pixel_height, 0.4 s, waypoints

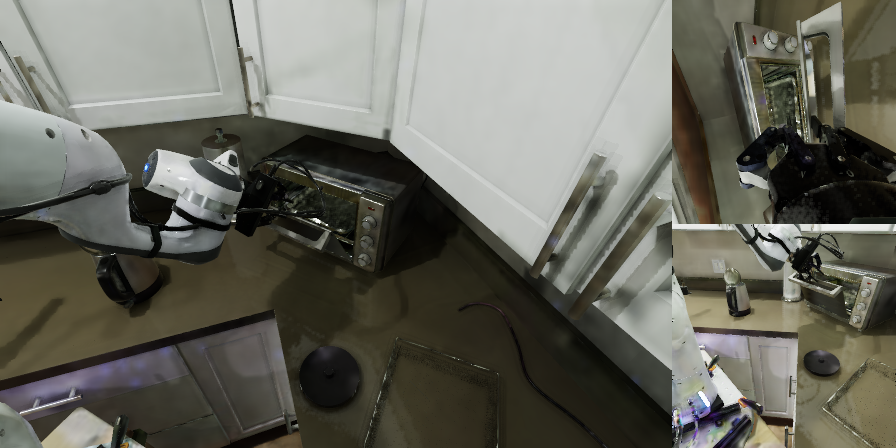R -135 474 682, 57 62 54, -45 78 -43, 40. Camera 726, 0 61 79, 100 0 0

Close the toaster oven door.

R303186276495492506499
